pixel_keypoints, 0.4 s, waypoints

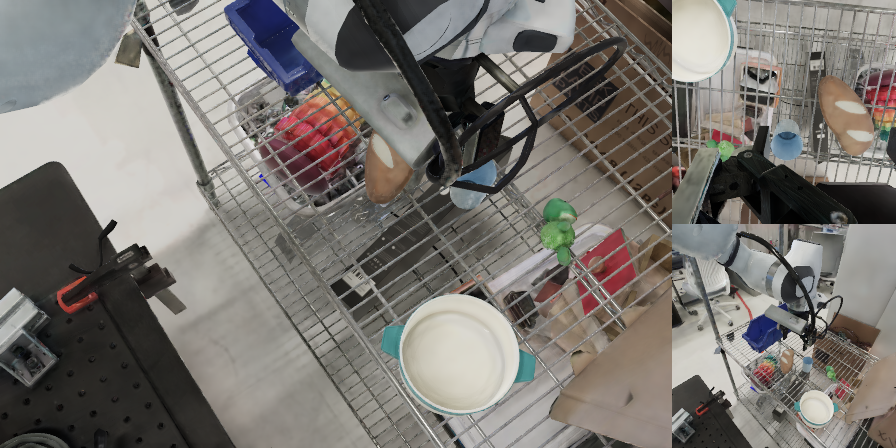R 76 -88 698, -3 40 92, -65 -71 28, 88. Camera 825, 0 -37 -93

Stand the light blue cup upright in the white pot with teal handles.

R664301628677445614604342608
